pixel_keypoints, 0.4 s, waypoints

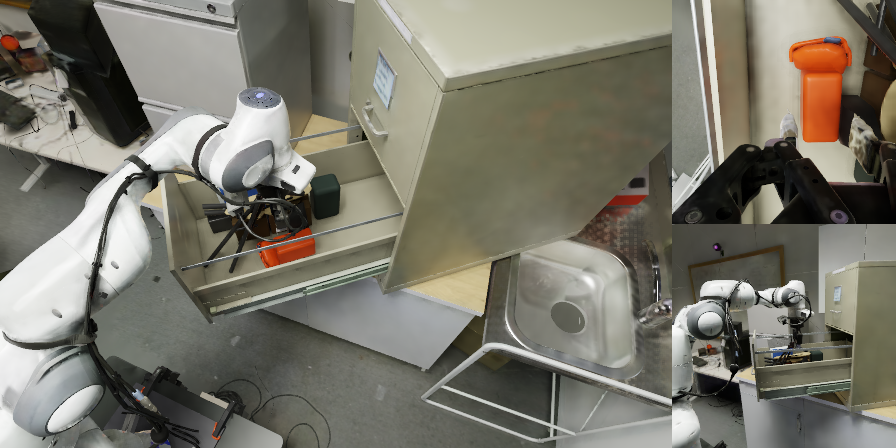R -141 -4 924, -3 56 83, -30 -79 53, 49. Camera 1115, 2 -56 -83

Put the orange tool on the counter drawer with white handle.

R441486588449545579440506581
